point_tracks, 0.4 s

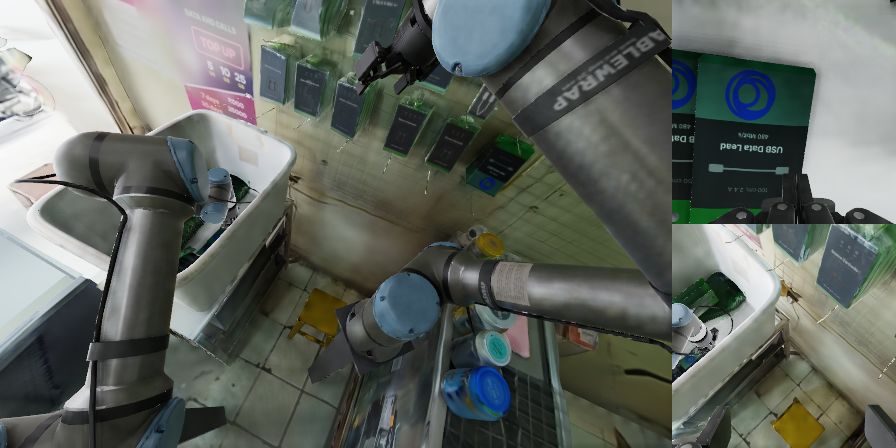R 85 -272 503, -36 13 92, 90 -21 38, 88. L -460 18 1097, -18 59 79, 21 -76 61, 4. Camera 663, 19 -58 -80
0: (416.5, 43.3, 0.392)
1: (354.6, 91.1, 0.482)
2: (398.5, 90.8, 0.523)
10: (228.4, 211.2, 1.002)
11: (234.1, 226.0, 1.104)
12: (231.6, 230.1, 1.090)

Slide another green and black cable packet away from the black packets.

10: (229.1, 213.3, 1.014)
11: (234.7, 227.8, 1.116)
12: (232.1, 231.8, 1.102)
